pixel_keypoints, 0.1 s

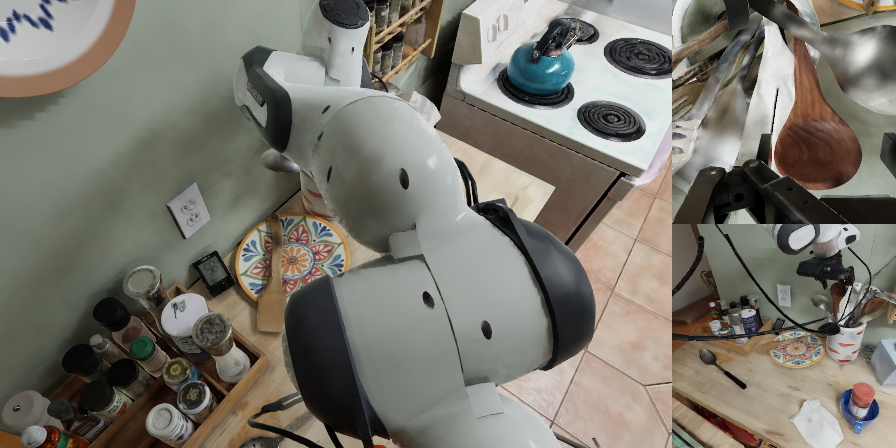R -78 -206 878, -26 22 94, -81 48 -33, 81. Camera 866, 0 -59 -81

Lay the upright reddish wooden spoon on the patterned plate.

R472309523481335521440366519
